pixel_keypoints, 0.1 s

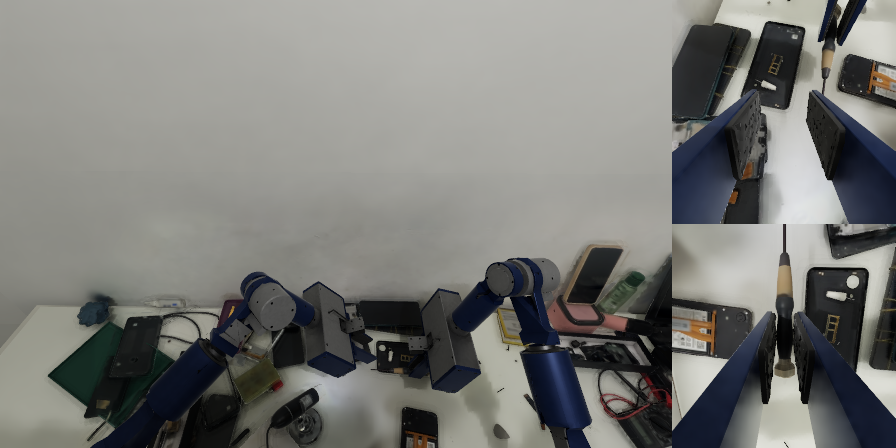R 166 300 661, -26 72 64, 7 -65 76, 12. L 65 266 680, 62 54 57, 13 64 -76, 34. Base. Camera 748, 0 -75 -66

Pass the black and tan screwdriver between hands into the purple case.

R607674500581723507579709493 L507664483544722467542680476
